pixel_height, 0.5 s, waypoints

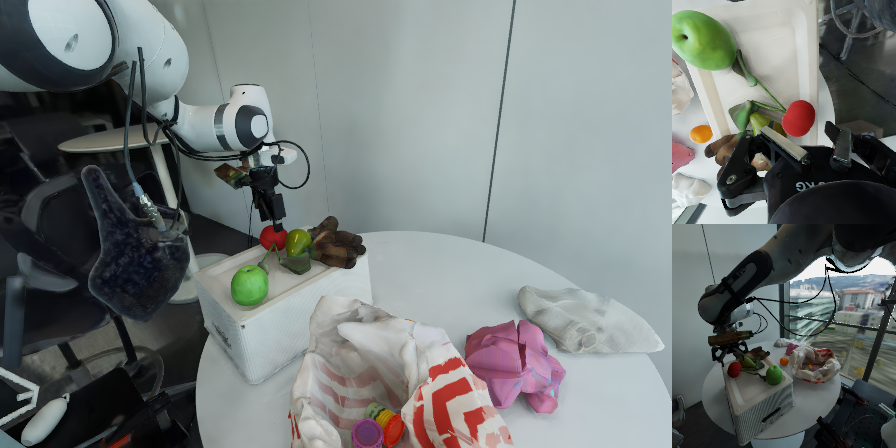R -202 369 787, -1 100 -3, -56 2 83, 88. Camera 596, -3 43 90, 100 8 0

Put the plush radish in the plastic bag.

R274240184503506499460
